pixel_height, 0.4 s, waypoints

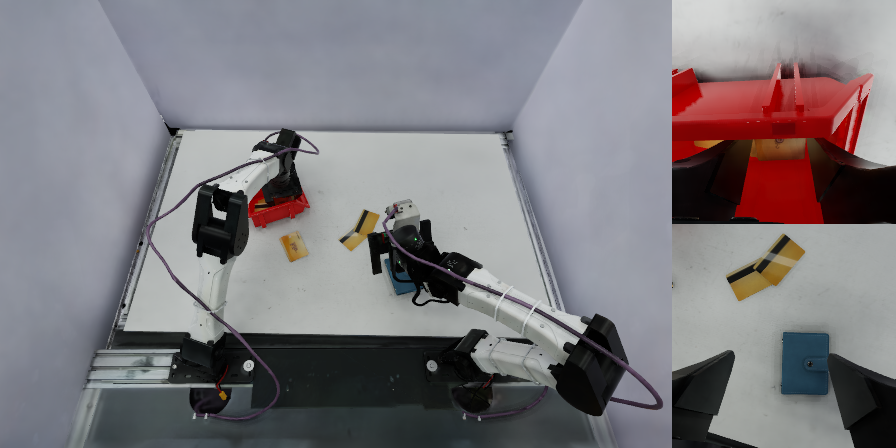R 141 815 412, -20 63 75, 96 -1 26, 95. L -162 926 641, -14 94 31, 95 4 31, 53. Camera 946, 0 86 51, 100 0 0

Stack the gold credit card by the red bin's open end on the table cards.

R394251132500500500500 L280191066498500501494
